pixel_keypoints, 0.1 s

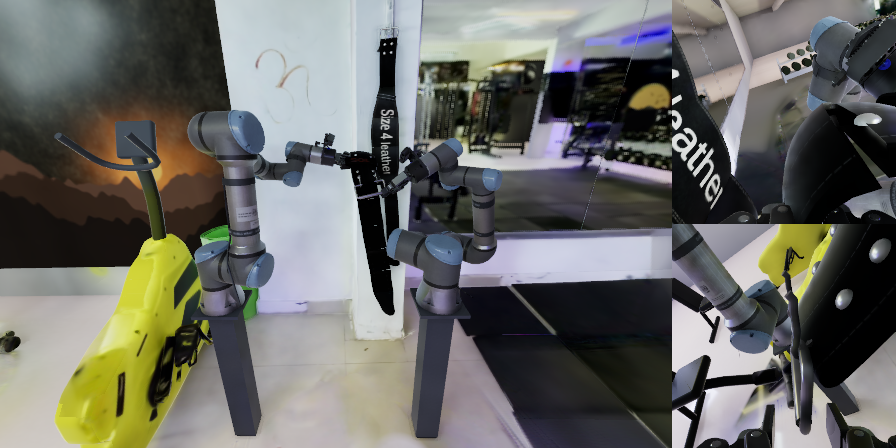R 176 -114 1033, -84 55 -2, 10 19 98, 39. L 108 -259 1205, 98 19 0, -12 62 -78, 13. Camera 1275, -4 -94 -35

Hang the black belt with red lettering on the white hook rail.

R575426499548452519547454481 L498402500525411504525408496
